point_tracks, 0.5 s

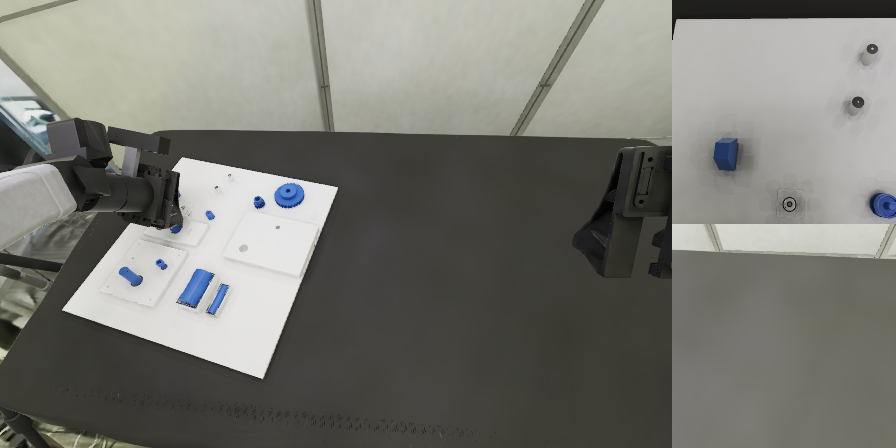R 278 19 317, 6 -26 96, 100 -1 -7, 73. L -322 -9 632, 14 -4 99, 97 22 -13, 39. Camera 526, -6 -57 -82
0: (775.8, 304.1, 0.201)
1: (572.6, 243.7, 0.320)
2: (674.7, 242.8, 0.314)
10: (119.4, 221.1, 0.513)
11: (182.8, 222.5, 0.628)
12: (155.5, 216.0, 0.635)

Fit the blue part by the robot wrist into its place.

0: (775.8, 303.9, 0.201)
1: (572.5, 243.7, 0.320)
2: (674.7, 242.9, 0.314)
10: (113.8, 218.5, 0.495)
11: (182.6, 223.0, 0.607)
12: (155.8, 216.9, 0.619)
